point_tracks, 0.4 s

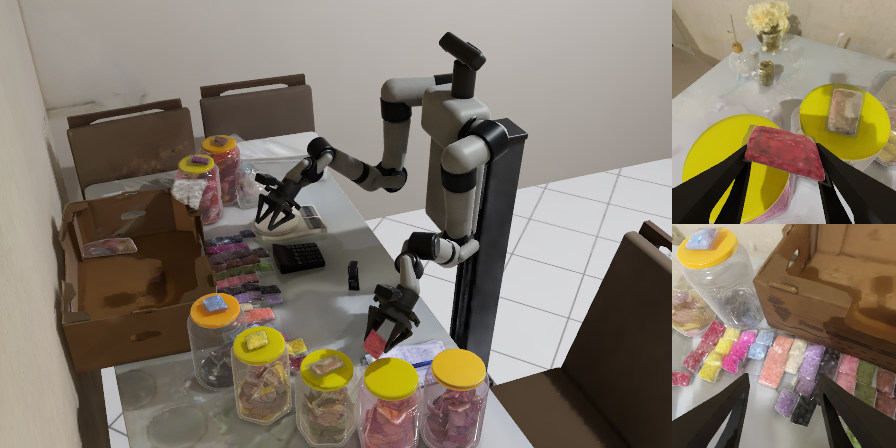R -192 -3 1917, -55 82 -15, -67 -33 67, 54. L 90 258 1539, -53 81 -26, -78 -34 52, 49. Camera 1342, 0 -83 -56
0: (290.1, 186.9, 1.935)
1: (273.5, 227.4, 1.893)
2: (257.1, 218.4, 1.942)
10: (405.1, 296.7, 1.570)
11: (364.7, 336.1, 1.556)
12: (390.5, 349.7, 1.521)

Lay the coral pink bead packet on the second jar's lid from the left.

0: (290.1, 186.9, 1.936)
1: (273.8, 227.6, 1.894)
2: (257.3, 218.6, 1.943)
10: (415.5, 312.5, 1.566)
11: (380.6, 356.4, 1.539)
12: (407.7, 367.1, 1.513)
